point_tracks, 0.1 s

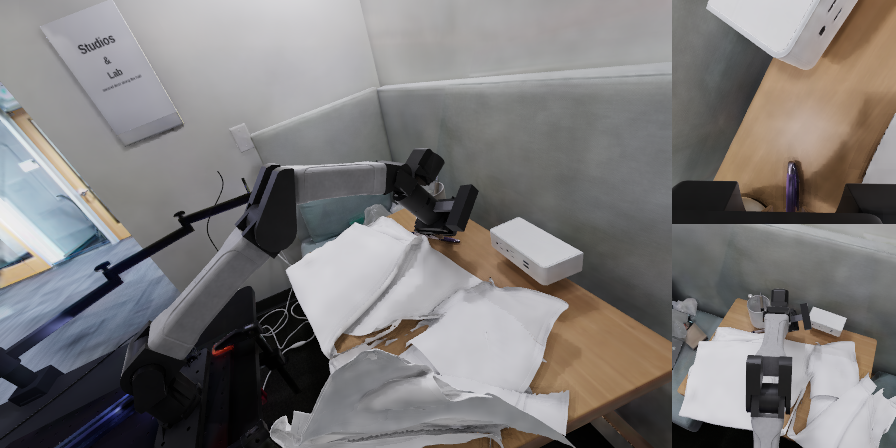R 266 19 681, 77 47 43, -42 88 -22, 25. Camera 477, -37 -80 -47
0: (410.2, 207.6, 0.630)
1: (443.9, 223.5, 0.686)
2: (437.9, 239.3, 0.677)

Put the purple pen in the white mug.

0: (414.0, 211.8, 0.637)
1: (446.9, 227.5, 0.694)
2: (440.9, 243.2, 0.684)
